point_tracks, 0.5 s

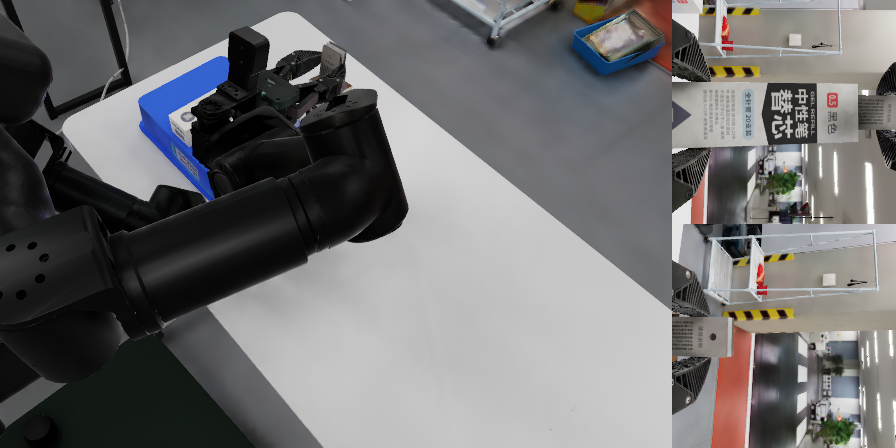R -6 -247 1116, 63 -51 58, 76 53 -37, 34. L -27 -122 1244, 70 -62 34, 71 57 -43, 55. Camera 1064, 1 -60 -80
0: (278.8, 95.0, 1.046)
1: (318.7, 56.0, 1.126)
2: (345.3, 71.5, 1.106)
10: (268.5, 195.2, 1.203)
11: (335.4, 164.1, 1.228)
12: (305.1, 141.4, 1.260)

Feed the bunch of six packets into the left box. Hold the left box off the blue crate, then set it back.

0: (277.9, 105.6, 1.061)
1: (314.8, 65.1, 1.144)
2: (347.5, 84.9, 1.118)
10: (268.5, 195.0, 1.203)
11: (334.0, 162.9, 1.230)
12: (306.5, 142.2, 1.259)
